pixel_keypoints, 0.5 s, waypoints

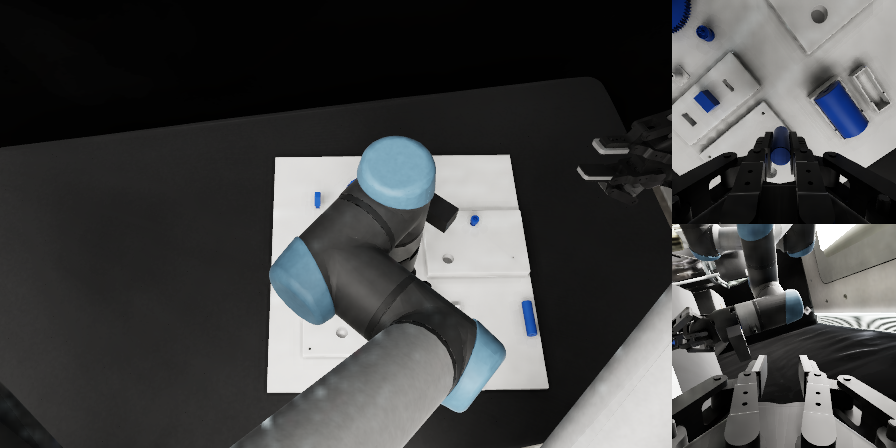R 309 -75 767, -95 4 -32, 20 -71 -68, 30. L 60 85 889, 0 47 88, 78 55 -30, 15. Camera 900, 0 -48 -88

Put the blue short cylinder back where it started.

R843402500 L630468558620539553611524550
